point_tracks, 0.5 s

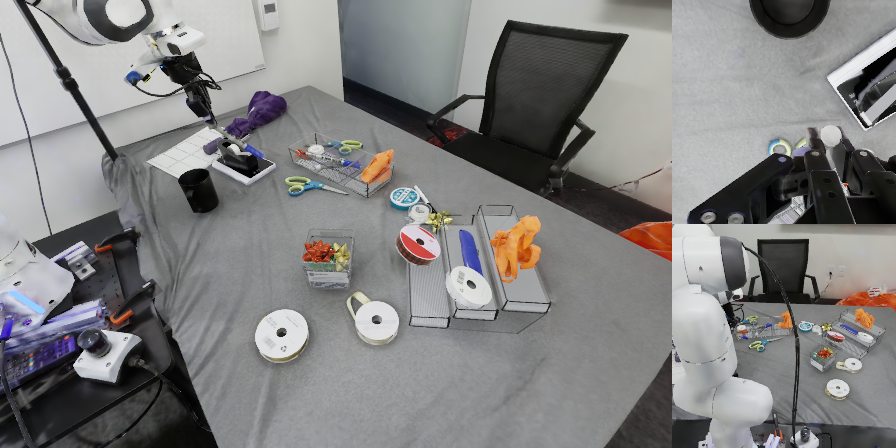R -312 -256 847, 22 70 68, -18 -66 73, 13. Camera 599, -8 -73 -68
0: (186.5, 73.9, 0.766)
1: (210.7, 124.8, 0.835)
2: (211.9, 119.0, 0.860)

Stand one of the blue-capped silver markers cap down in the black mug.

0: (158.1, 65.6, 0.726)
1: (177.9, 120.6, 0.799)
2: (178.7, 117.1, 0.813)
